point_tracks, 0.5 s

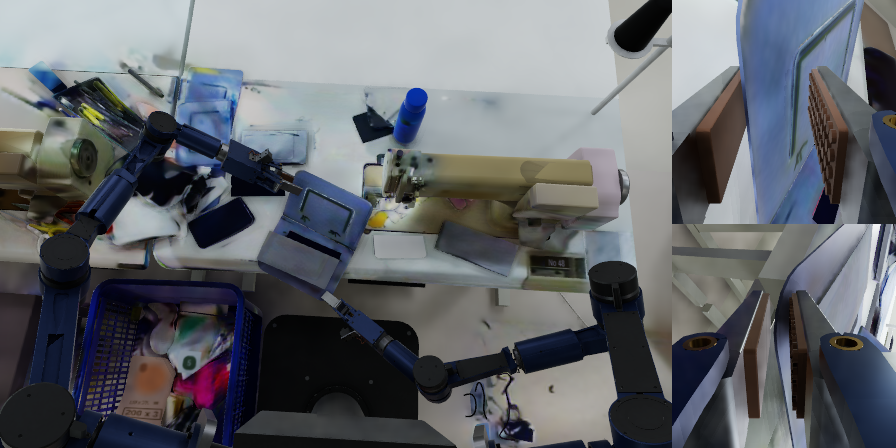R -15 183 1160, -66 -45 60, -35 -53 -78, 8. L -99 -93 1154, 85 37 38, 9 61 -79, 25. Camera 1174, 0 -26 -97
0: (364.5, 327.8, 1.088)
1: (331.9, 301.6, 1.171)
2: (327.8, 296.9, 1.149)
10: (249.7, 164.9, 1.109)
11: (295.3, 190.9, 1.137)
12: (294.9, 180.7, 1.172)

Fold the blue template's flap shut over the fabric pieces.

0: (364.6, 327.7, 1.089)
1: (331.7, 301.1, 1.169)
2: (328.3, 297.3, 1.152)
10: (244.7, 168.3, 1.096)
11: (288.7, 197.9, 1.125)
12: (291.3, 185.2, 1.155)
